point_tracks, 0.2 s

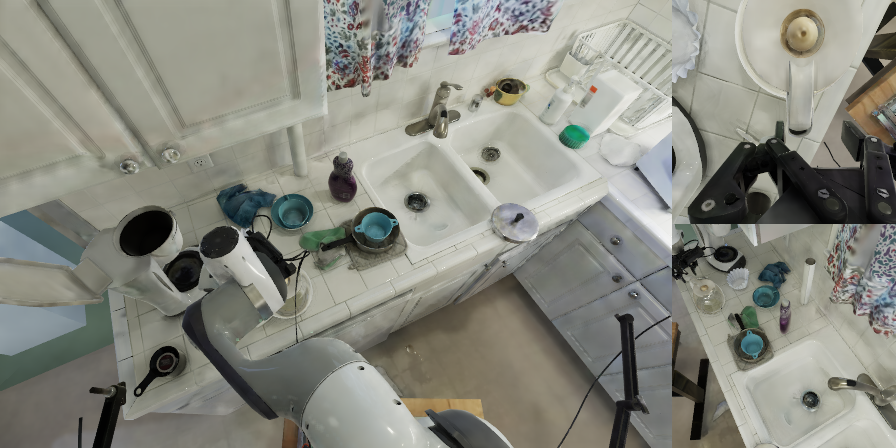R -199 205 864, 0 51 86, 70 61 -36, 55. Camera 1205, -1 -51 -86
0: (248.6, 287.2, 0.760)
1: (250.1, 293.3, 0.877)
2: (268.1, 313.6, 0.850)

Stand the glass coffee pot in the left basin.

0: (249.1, 281.5, 0.762)
1: (251.0, 287.7, 0.879)
2: (269.4, 307.5, 0.853)
